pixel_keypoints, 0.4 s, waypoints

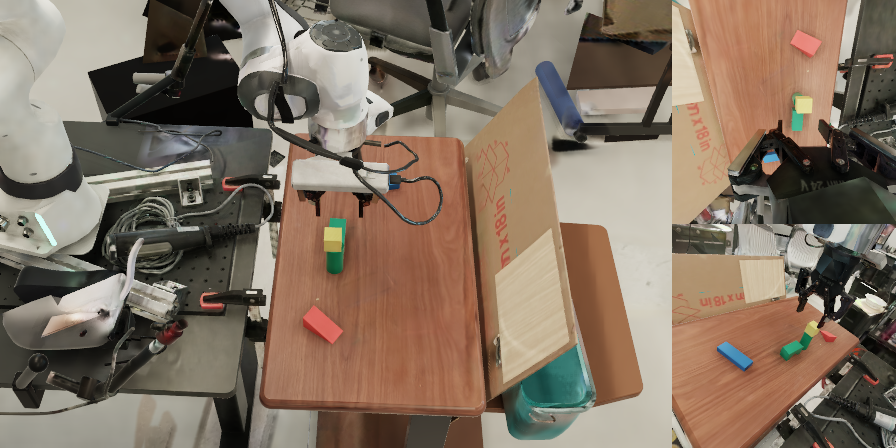R 6 -22 1278, 2 66 75, -100 -3 5, 66. Camera 1080, 0 -65 -76

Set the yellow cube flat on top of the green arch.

R497422482523500485470497484
